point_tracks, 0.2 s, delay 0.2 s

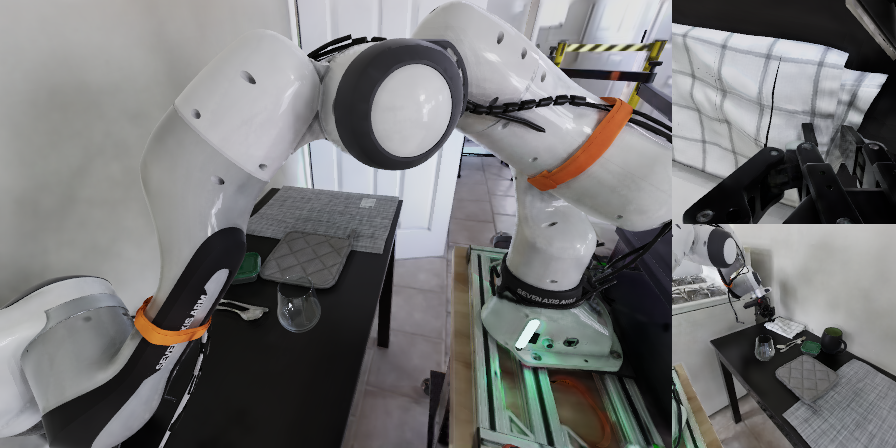R -369 297 546, -8 51 86, -6 86 -51, 20. Camera 553, -5 -84 -54
0: (72.9, 396.4, 0.443)
1: (121.3, 387.3, 0.556)
2: (111.7, 414.0, 0.536)

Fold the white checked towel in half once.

0: (73.1, 399.6, 0.445)
1: (121.2, 389.3, 0.559)
2: (111.4, 416.4, 0.538)
